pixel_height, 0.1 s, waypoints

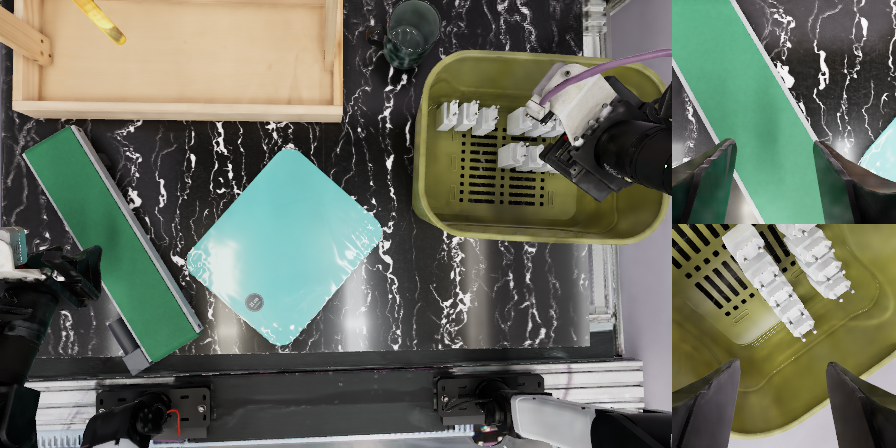R 351 497 106, 0 92 39, 53 -33 78, 56. L -354 572 -31, -2 59 81, 100 0 2, 51. Camera 741, 4 100 1, 100 -4 0

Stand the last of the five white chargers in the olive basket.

R601147267514527516500 L074251169500500500499
